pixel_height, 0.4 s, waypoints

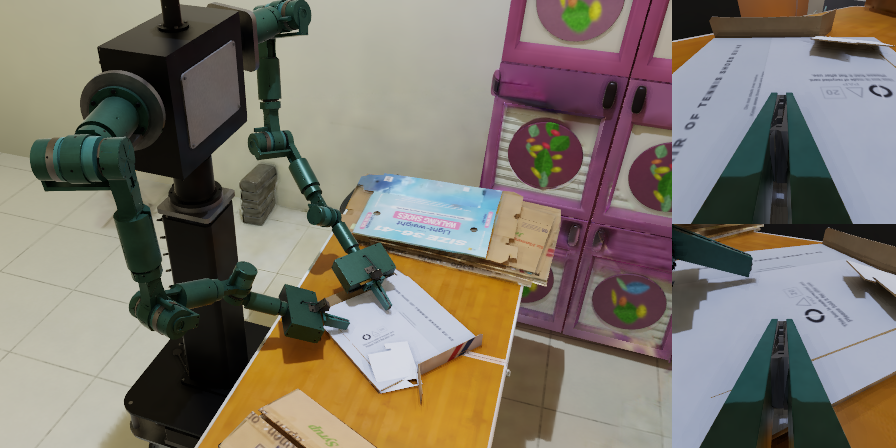R 18 1177 1270, 88 44 15, 17 -1 -98, 0. L 134 1177 1346, 48 41 -77, -85 0 -53, 0. Camera 1211, 0 56 83, 100 0 0

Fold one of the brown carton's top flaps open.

R341312095497491503500 L382288083500500504501
